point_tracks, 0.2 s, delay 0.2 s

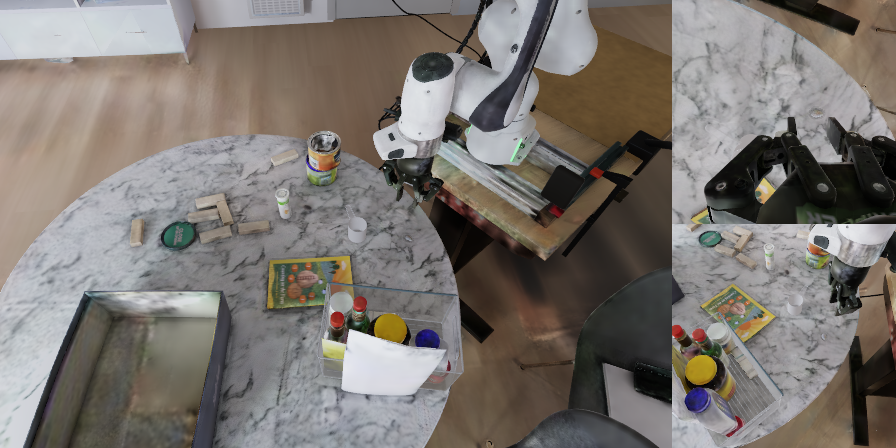R 166 -58 961, 1 60 80, 85 42 -33, 38. Camera 842, 0 -60 -80
0: (414.7, 162.1, 0.865)
1: (396.4, 194.3, 0.970)
2: (419.0, 204.3, 0.951)

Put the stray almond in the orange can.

0: (418.0, 180.3, 0.870)
1: (399.0, 210.7, 0.975)
2: (421.6, 221.0, 0.956)
